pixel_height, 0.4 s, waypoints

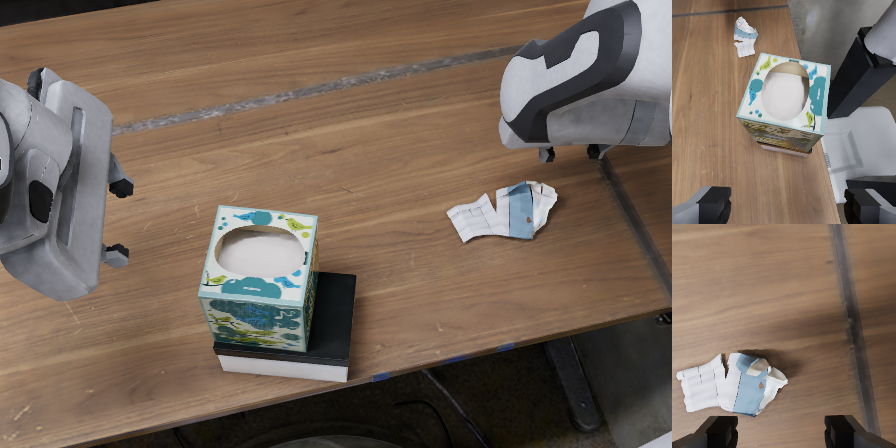R 302 768 561, 1 100 -1, 100 -1 7, 49. L -209 608 364, 42 91 3, 8 0 -100, 64. Camera 902, 0 86 51, 100 0 0

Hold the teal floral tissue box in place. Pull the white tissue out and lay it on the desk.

R576152142501498500501 L118219295500500500501
